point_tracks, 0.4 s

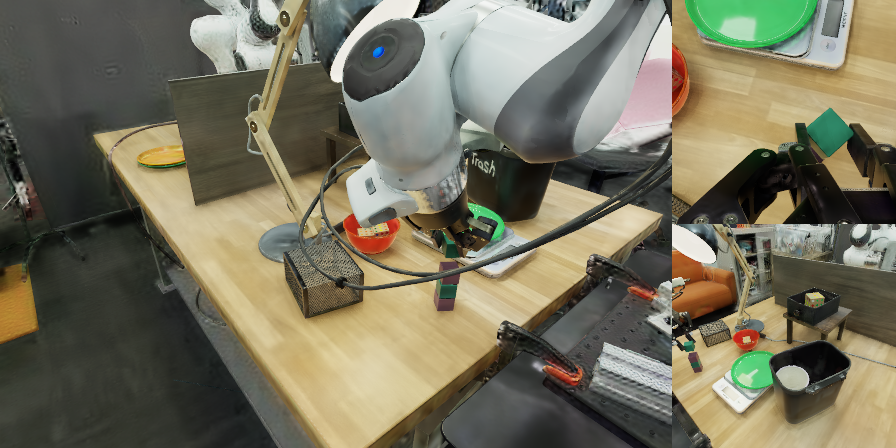R 167 27 579, 39 45 80, 78 30 -55, 34. Camera 434, -2 -87 -49
0: (435.6, 201.6, 0.483)
1: (434.3, 236.8, 0.594)
2: (469.3, 249.2, 0.564)

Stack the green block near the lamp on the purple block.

0: (434.9, 212.7, 0.492)
1: (443.2, 251.3, 0.593)
2: (456.0, 255.9, 0.582)
